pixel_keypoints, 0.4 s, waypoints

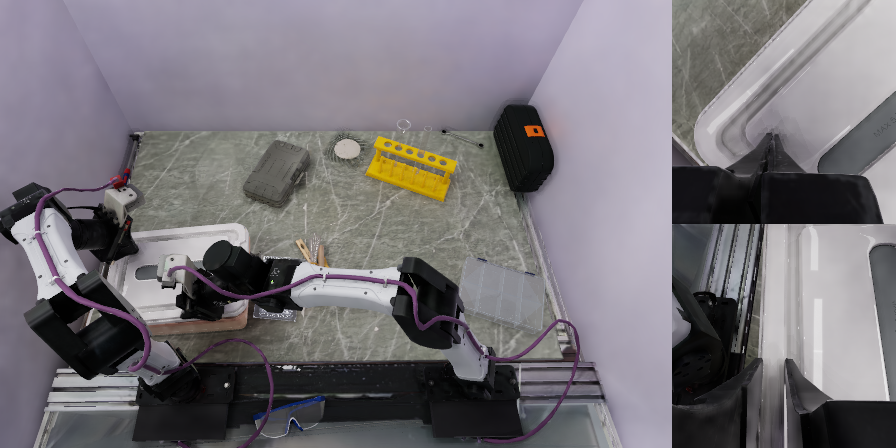R -297 168 811, -92 29 28, -11 -84 53, 17. L -429 49 881, 40 0 91, 78 53 -34, 0. Camera 965, 2 -52 -86

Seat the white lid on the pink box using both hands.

R405615493352645499353630487 L247543493304540494299533494
